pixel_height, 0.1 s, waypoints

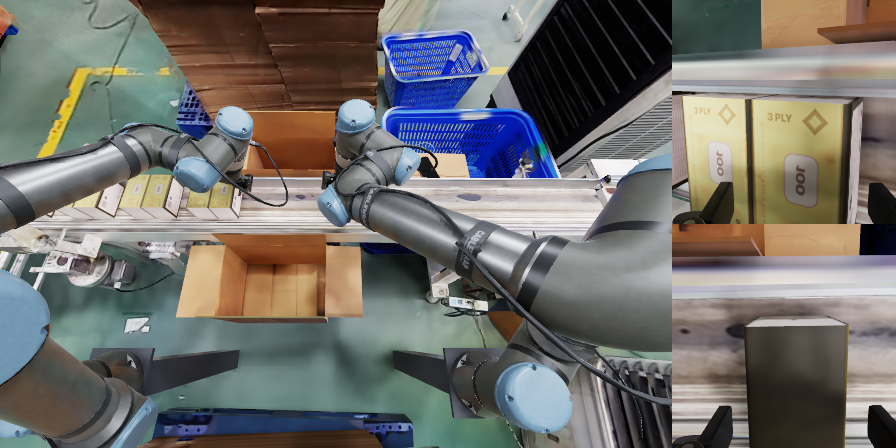R 41 723 407, 0 100 0, 100 0 0, 88. L -337 729 421, -40 91 0, 91 40 0, 87. Camera 816, 1 92 39, 100 -1 0

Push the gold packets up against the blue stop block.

R347194092501500501500 L222192075500500500501
